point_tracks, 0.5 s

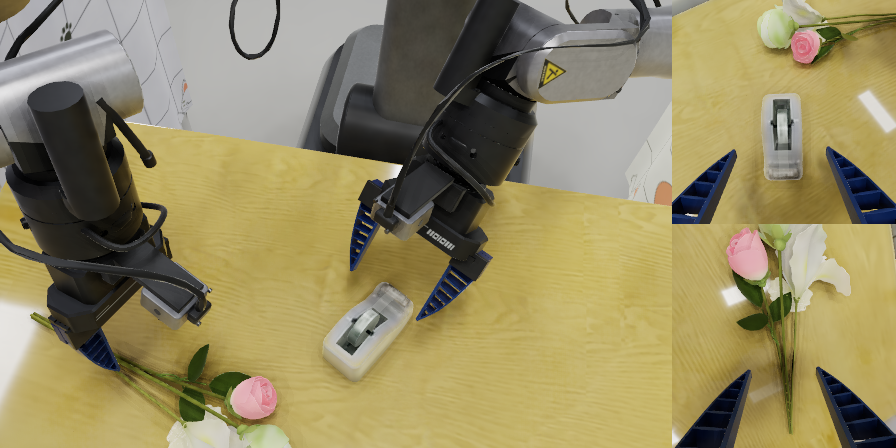R -208 114 652, 3 72 70, -51 61 -61, 65. L 61 65 690, -42 81 41, -77 -56 32, 87. Camera 715, 0 -51 -86
0: (100.4, 255.4, 0.568)
1: (162.1, 306.2, 0.678)
2: (104.0, 365.8, 0.626)
10: (445.4, 191.7, 0.641)
11: (353.8, 255.6, 0.707)
12: (431.7, 313.1, 0.673)

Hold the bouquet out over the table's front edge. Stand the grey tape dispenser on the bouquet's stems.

0: (88.2, 259.1, 0.567)
1: (151.0, 306.7, 0.679)
2: (95.1, 369.8, 0.625)
10: (443.9, 192.3, 0.640)
11: (352.5, 255.9, 0.707)
12: (430.0, 313.6, 0.672)
